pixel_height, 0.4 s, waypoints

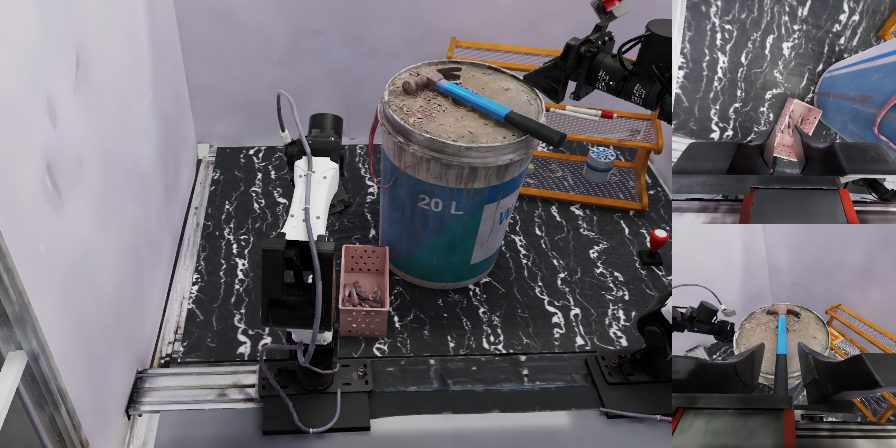R 330 518 994, -71 -2 71, 71 1 71, 55. L -20 808 969, -6 80 59, 91 -19 36, 31. Camera 997, 0 65 76, 100 0 0

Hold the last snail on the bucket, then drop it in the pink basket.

R542068481501500501501 L326217190500500500501
